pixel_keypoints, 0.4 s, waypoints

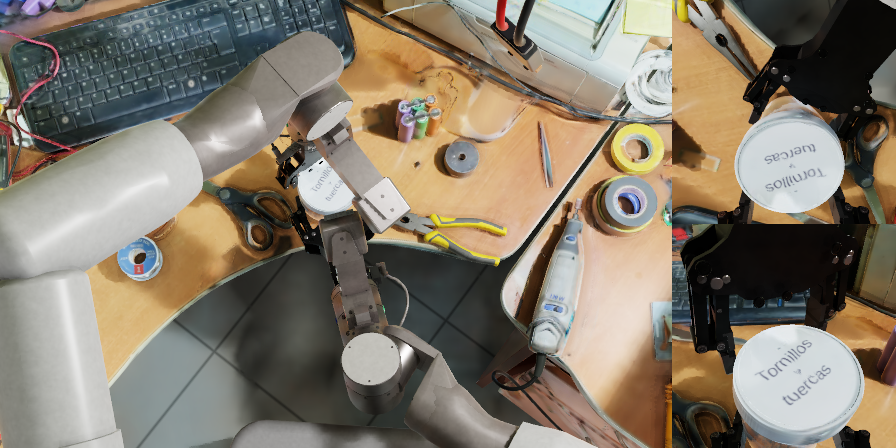R -9 -31 1273, -22 -78 59, 97 -22 6, 65. L -29 -76 1223, -2 24 97, -77 61 -17, 60. Camera 1264, 0 -26 -97

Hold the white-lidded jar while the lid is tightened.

R515575501478469502511458500 L472347498446432497503368498
